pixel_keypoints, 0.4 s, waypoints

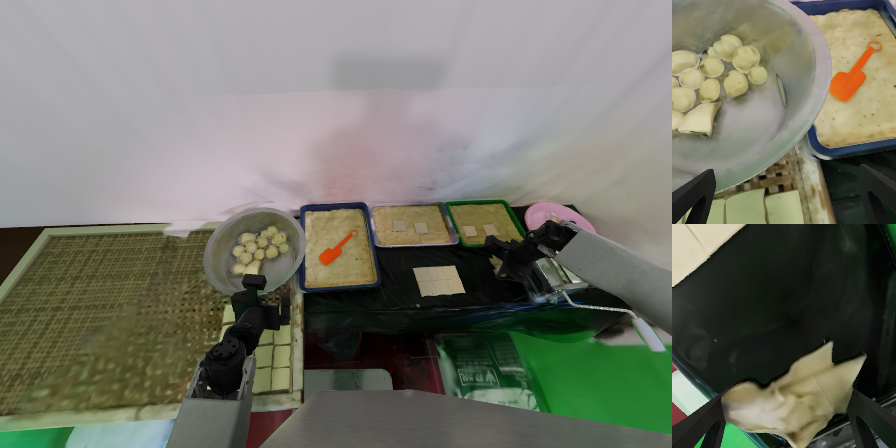R 553 146 759, -6 54 84, 51 -70 49, 75. L -169 179 592, 10 -32 94, 99 7 -8, 89. Base. Head 0 56. Camera 785, 2 -56 -83

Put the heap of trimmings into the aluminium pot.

R705533383661570397660535400 L424648490474599435439586495 B500500500 E500500
